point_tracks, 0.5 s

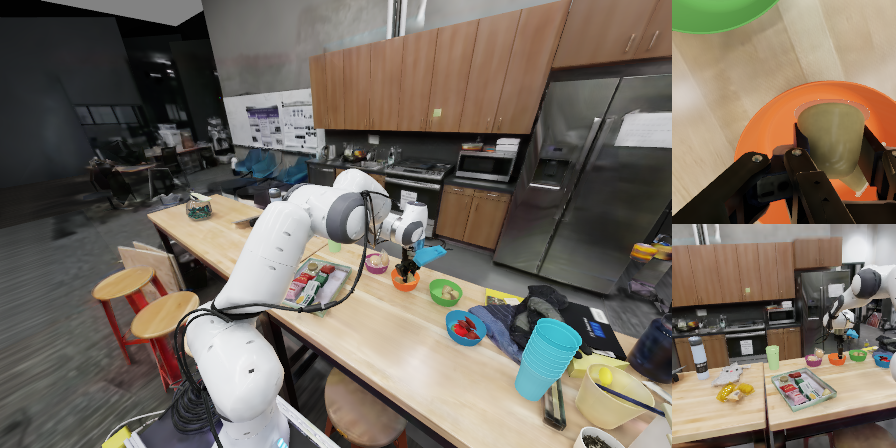R 306 230 977, 6 89 45, -88 26 -41, 35. Camera 701, -5 -90 -44
0: (410.8, 254.7, 0.923)
1: (413.3, 276.1, 0.988)
2: (403.4, 280.8, 0.966)

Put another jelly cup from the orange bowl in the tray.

0: (410.9, 240.8, 0.898)
1: (410.0, 265.3, 0.954)
2: (406.4, 266.9, 0.946)
